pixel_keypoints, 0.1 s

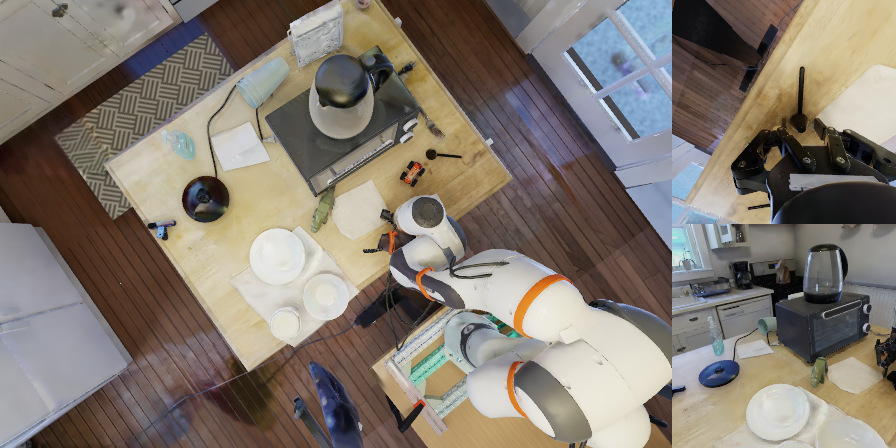R 194 -3 1108, 0 6 100, -95 -32 2, 53. Camera 1126, 1 -4 -100

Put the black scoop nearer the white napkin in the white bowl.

R571495501567500502558495501
